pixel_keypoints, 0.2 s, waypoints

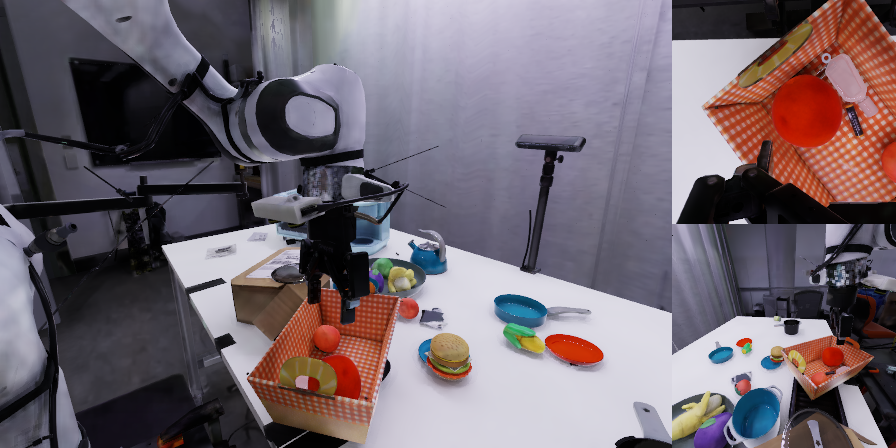R -10 135 497, -3 99 11, -57 -11 82, 88. Camera 446, -4 -96 -27

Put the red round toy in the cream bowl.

R498529501519665493480631496
